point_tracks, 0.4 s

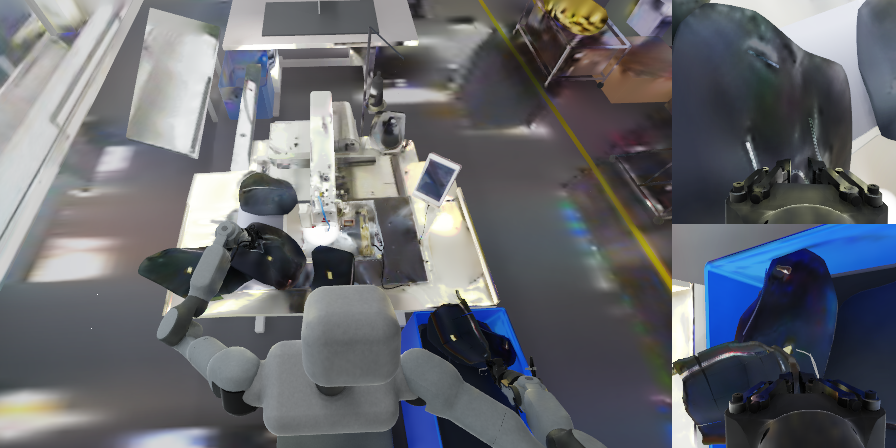R 584 532 1290, 2 6 100, 7 100 -7, 9. L -334 77 1487, 16 14 98, 33 -94 9, 21. Camera 1439, 0 -51 -86
0: (501.6, 373.3, 1.170)
1: (486.6, 357.6, 1.291)
2: (487.4, 365.4, 1.289)
10: (250.1, 238.6, 1.369)
11: (262.7, 237.0, 1.488)
12: (259.5, 245.7, 1.485)

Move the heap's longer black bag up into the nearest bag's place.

0: (503.3, 400.4, 1.183)
1: (488.0, 381.4, 1.303)
2: (488.2, 386.5, 1.303)
10: (252.0, 245.6, 1.354)
11: (266.1, 246.6, 1.469)
12: (263.7, 250.6, 1.468)
